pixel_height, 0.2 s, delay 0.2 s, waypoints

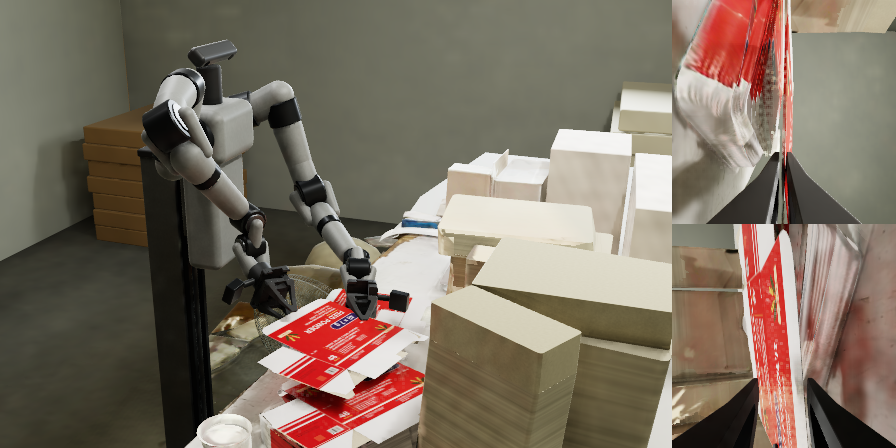R -95 718 1429, 54 36 -76, -32 92 22, 29. L 59 754 1476, 5 2 -100, 5 -100 -2, 5. Camera 841, 0 34 94, 100 0 0

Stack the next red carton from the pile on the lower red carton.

R285304137497500500540 L363318087501499500495
